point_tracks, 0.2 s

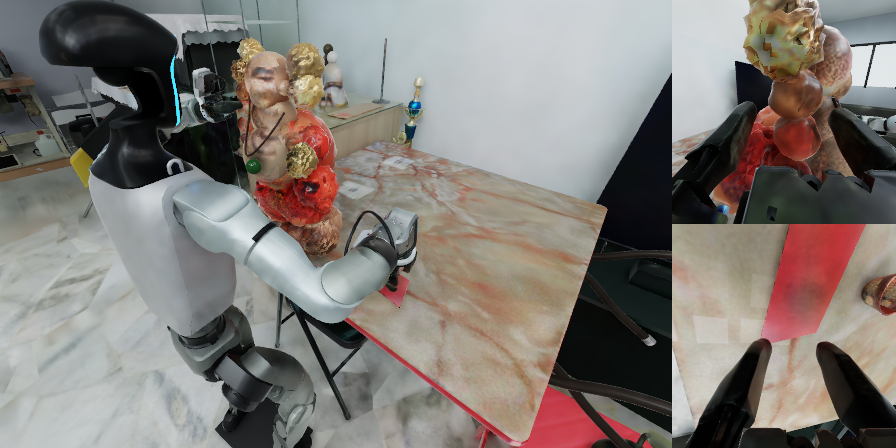R 131 113 654, 11 64 76, 51 -70 50, 44. L -209 -291 713, 92 -7 -38, -28 56 -78, 69. Camera 854, 0 -82 -58
0: (399.5, 243.7, 0.563)
1: (390.7, 288.3, 0.638)
2: (402.9, 265.0, 0.670)
10: (208.1, 111.1, 0.759)
11: (236.9, 105.0, 0.679)
12: (256.2, 95.8, 0.748)

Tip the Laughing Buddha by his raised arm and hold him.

0: (408.4, 237.9, 0.585)
1: (401.5, 291.6, 0.634)
2: (411.6, 271.0, 0.678)
10: (215.2, 111.6, 0.761)
11: (243.4, 106.4, 0.678)
12: (263.5, 97.6, 0.748)
